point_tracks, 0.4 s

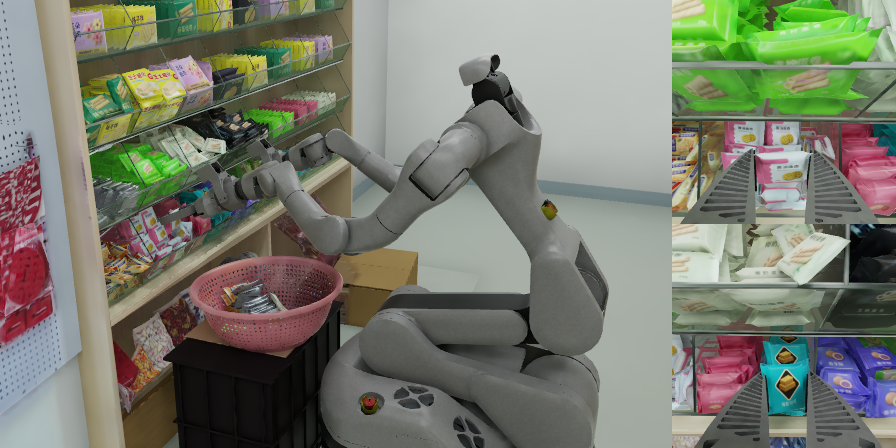R -330 -95 2307, -82 33 48, 38 -32 87, 52. L -445 -22 2108, -84 27 47, 38 -32 87, 69. Base. Camera 858, 0 -94 -34
0: (255.8, 177.6, 2.249)
1: (218.8, 195.5, 2.275)
2: (230.9, 188.6, 2.338)
10: (206.0, 203.2, 2.052)
11: (181.5, 210.9, 2.147)
12: (163.0, 221.0, 2.069)
base: (0.000, 0.000, 0.000)

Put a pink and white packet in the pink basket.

0: (256.5, 176.4, 2.246)
1: (219.5, 194.0, 2.273)
2: (231.3, 187.4, 2.333)
10: (207.8, 201.5, 2.048)
11: (183.0, 209.3, 2.143)
12: (164.9, 219.3, 2.067)
